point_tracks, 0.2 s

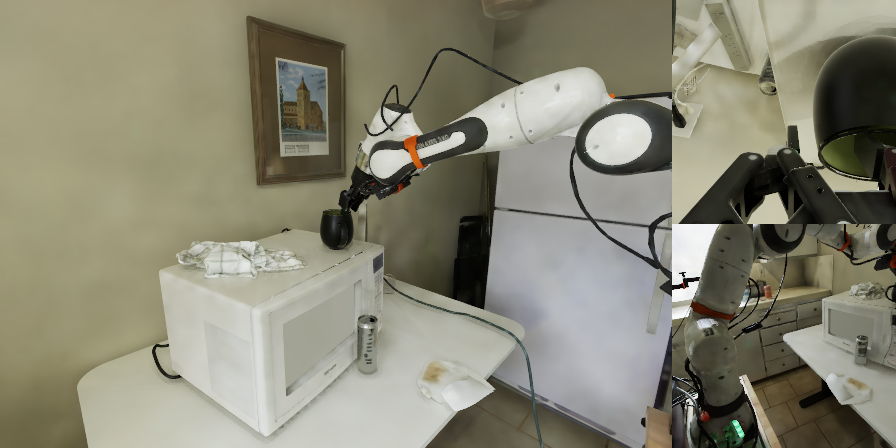R 42 -42 1002, -30 68 66, -68 34 -65, 48. Camera 608, -1 -97 -23
0: (363.4, 180.0, 0.922)
1: (356.5, 206.9, 1.024)
2: (342.2, 213.7, 0.980)

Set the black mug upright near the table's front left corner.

0: (359.6, 182.1, 0.938)
1: (352.7, 207.9, 1.041)
2: (338.2, 214.5, 0.996)
